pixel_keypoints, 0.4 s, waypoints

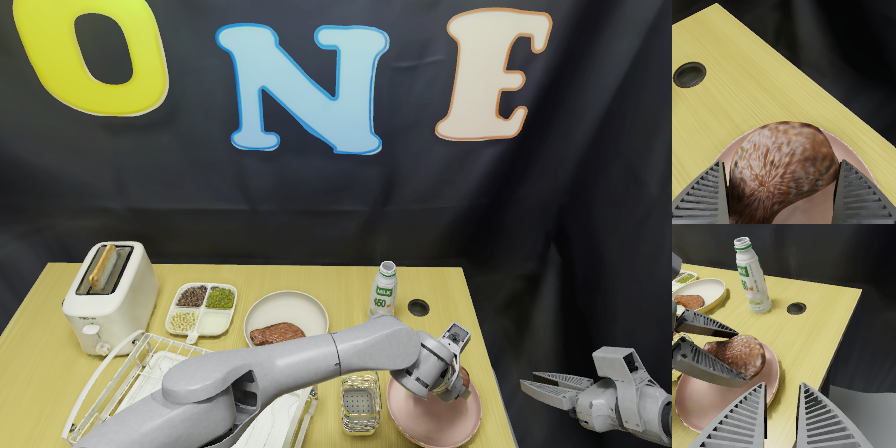R 386 309 875, -47 9 88, 86 -21 47, 30. L 233 333 973, 30 37 88, 75 48 -46, 105. Camera 963, 3 -75 -66

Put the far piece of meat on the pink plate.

R756759500687744498706728502 L600728513629759514584708510
